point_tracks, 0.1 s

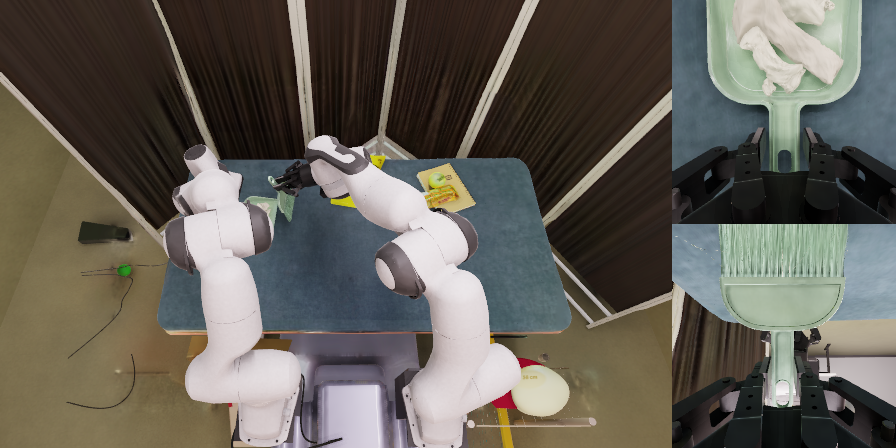R -187 -135 1247, -85 17 49, -9 88 -46, 20. L -387 -57 1397, 10 48 87, -8 88 -47, 35. Camera 1247, -1 -47 -88
0: (309.3, 175.1, 1.188)
1: (280.7, 178.5, 1.256)
2: (278.8, 188.6, 1.238)
10: (220.6, 190.8, 1.292)
11: (230.8, 215.0, 1.384)
12: (233.8, 202.4, 1.410)

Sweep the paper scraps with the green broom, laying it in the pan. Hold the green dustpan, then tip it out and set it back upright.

0: (311.8, 175.3, 1.182)
1: (283.6, 182.9, 1.249)
2: (282.7, 187.9, 1.239)
10: (220.2, 191.0, 1.287)
11: (231.5, 211.2, 1.387)
12: (232.6, 206.5, 1.397)
